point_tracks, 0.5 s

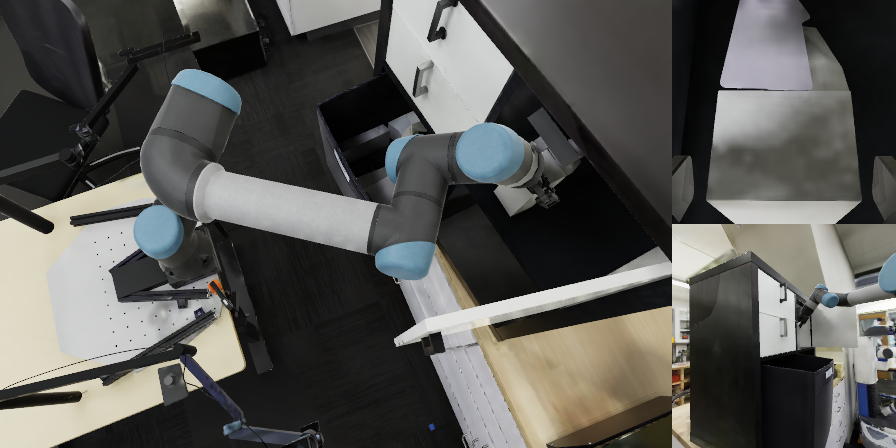R 365 -96 791, 59 -1 81, 43 85 -31, 85. Camera 1231, -1 -33 -94
0: (518.4, 165.0, 0.694)
1: (518.6, 149.1, 0.807)
2: (551.1, 195.3, 0.775)

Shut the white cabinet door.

0: (492.2, 178.5, 0.680)
1: (492.2, 159.3, 0.795)
2: (527.2, 205.2, 0.764)
